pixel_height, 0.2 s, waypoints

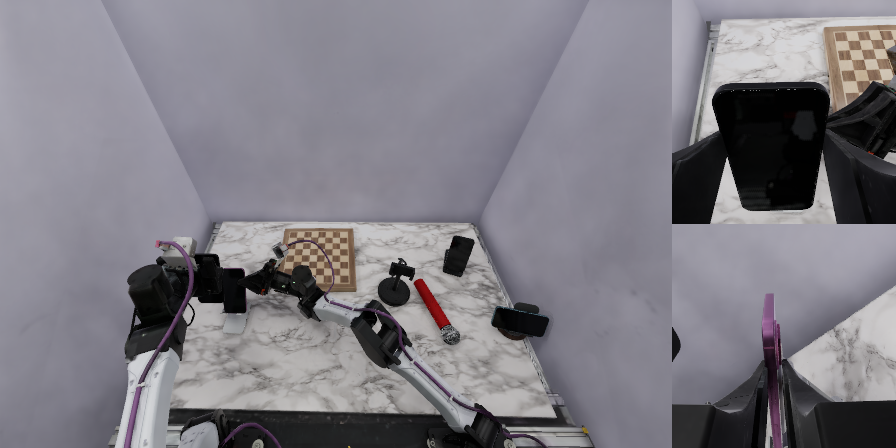R -290 738 482, -94 -24 23, 4 61 79, 11. L -343 600 425, 2 24 97, 100 0 -2, 71. Camera 884, 0 71 70, 100 1 0

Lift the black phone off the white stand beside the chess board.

R247269190501498503489 L205269284500500500484
